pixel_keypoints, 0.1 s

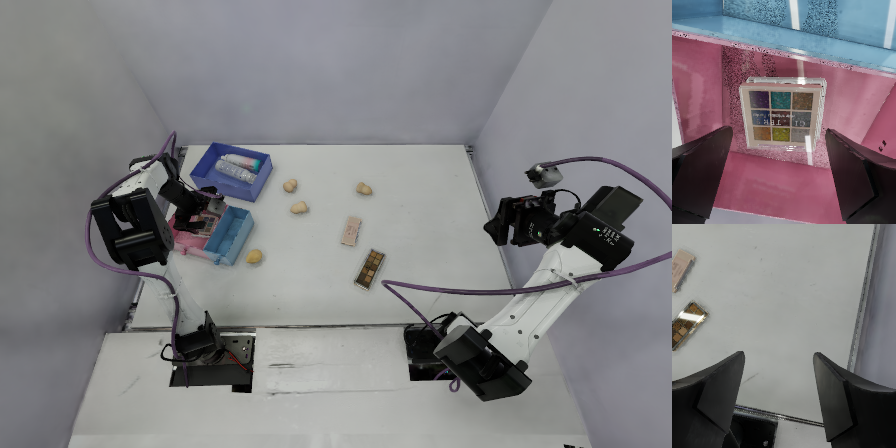R 372 -3 661, -19 -38 91, 98 -18 13, 61. L -430 -15 937, 31 47 82, -10 88 -47, 82. Camera 855, 2 -52 -86

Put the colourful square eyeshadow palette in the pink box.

R709533499647502497682491498 L338470512361523503372480512
